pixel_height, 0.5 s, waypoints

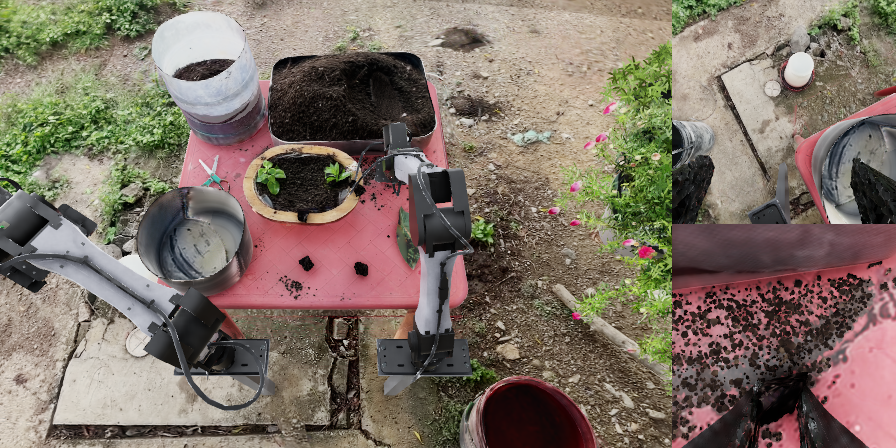R 155 944 664, 5 88 48, 100 -1 -10, 24. L -502 650 293, -44 87 24, 48 0 88, 94. Camera 962, -1 88 47, 100 1 0

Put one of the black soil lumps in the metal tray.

R398134150518494500497 L057252312500500500500
